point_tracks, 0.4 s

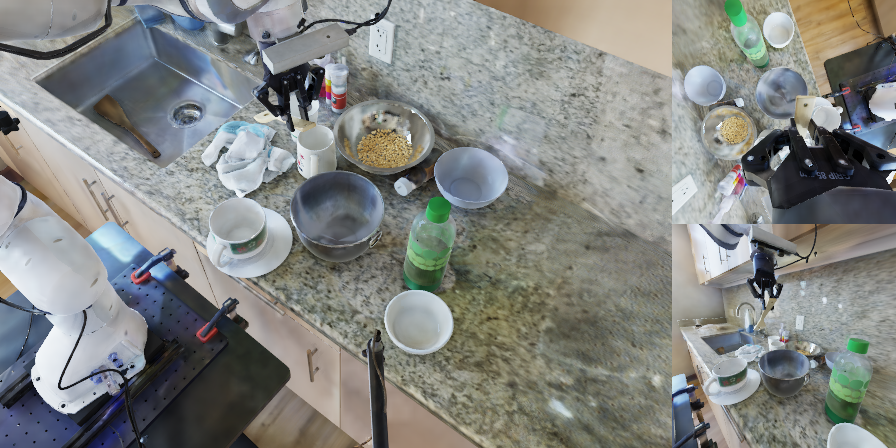R -70 -186 988, 15 74 65, -85 43 -29, 26. Camera 1181, -1 -59 -81
0: (283.6, 59.3, 0.910)
1: (308.7, 116.7, 0.995)
2: (286.5, 126.2, 0.982)

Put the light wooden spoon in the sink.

0: (237.8, 46.1, 0.979)
1: (255.0, 99.4, 1.072)
2: (245.6, 102.8, 1.067)
